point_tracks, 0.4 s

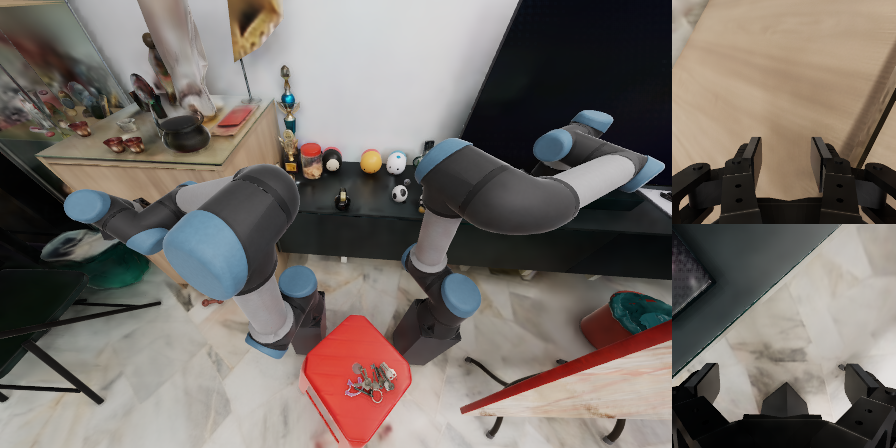R 687 -87 804, 0 66 75, 70 54 -47, 85. L -615 -11 770, -21 10 97, -41 -91 1, 35. Camera 1277, 1 -68 -73
0: (547.7, 172.8, 0.714)
1: (508.6, 193.5, 0.829)
2: (540.4, 207.5, 0.779)
10: (137.3, 216.0, 0.653)
11: (157.0, 213.7, 0.770)
12: (163.4, 227.9, 0.770)

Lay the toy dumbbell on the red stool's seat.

0: (547.7, 172.7, 0.714)
1: (508.6, 193.5, 0.829)
2: (540.4, 207.4, 0.779)
10: (149.9, 252.4, 0.756)
11: (171.0, 250.2, 0.877)
12: (176.5, 262.0, 0.867)
